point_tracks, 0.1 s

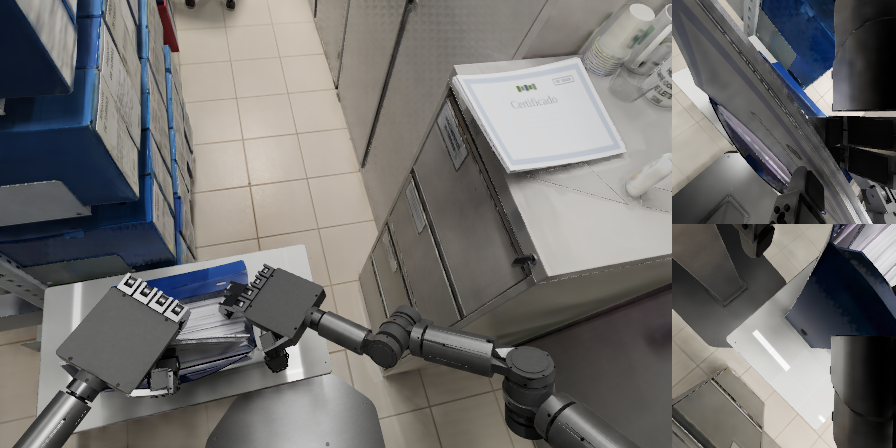R -144 254 927, 2 67 74, 27 71 -65, 138, tips -103 -8 162, -192 -154 131, -170 -175 125, -51 -80 43, -35 -101 41. L -314 225 767, -21 46 86, -24 -88 41, 3, tips -115 71 127, -107 85 125, -74 84 95, -47 84 40, -29 104 40. Camera 1191, 11 -45 -89
0: (263.2, 310.2, 0.839)
1: (265.3, 308.4, 0.979)
2: (277.6, 371.5, 0.876)
3: (-0.103, -0.008, 0.162)
4: (-0.192, -0.154, 0.131)
5: (-0.170, -0.175, 0.125)
6: (-0.051, -0.080, 0.043)
7: (-0.035, -0.101, 0.041)
10: (154.6, 331.1, 0.664)
11: (164.7, 340.1, 0.772)
12: (165.6, 352.7, 0.763)
13: (-0.115, 0.071, 0.127)
14: (-0.107, 0.085, 0.125)
15: (-0.074, 0.084, 0.095)
16: (-0.047, 0.084, 0.040)
17: (-0.029, 0.104, 0.040)

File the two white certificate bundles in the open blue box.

0: (263.1, 310.2, 0.839)
1: (265.3, 308.4, 0.979)
2: (277.6, 371.3, 0.876)
3: (-0.103, -0.009, 0.162)
5: (-0.169, -0.176, 0.126)
6: (-0.051, -0.080, 0.042)
7: (-0.035, -0.102, 0.041)
10: (155.3, 331.3, 0.667)
11: (164.5, 341.0, 0.775)
12: (165.4, 351.9, 0.766)
13: (-0.116, 0.071, 0.127)
14: (-0.108, 0.085, 0.125)
15: (-0.074, 0.084, 0.094)
